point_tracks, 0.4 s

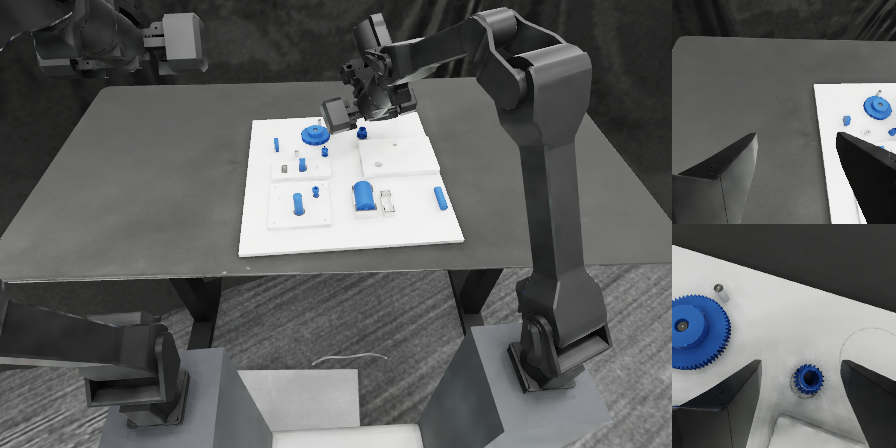R 50 -218 820, -22 10 97, 92 -31 24, 48. L -253 -217 529, -4 -14 99, 100 -6 3, 49. Camera 533, -1 -65 -76
0: (378.0, 96.9, 0.704)
1: (344.8, 124.9, 0.812)
2: (374.1, 116.9, 0.828)
10: (100.9, 33.5, 0.410)
11: (175.8, 62.9, 0.530)
12: (124.5, 65.5, 0.528)

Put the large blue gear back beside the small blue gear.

0: (342.0, 88.1, 0.707)
1: (312.8, 123.6, 0.810)
2: (341.3, 113.9, 0.831)
10: (100.8, 33.3, 0.410)
11: (176.0, 62.7, 0.530)
12: (124.0, 65.3, 0.528)
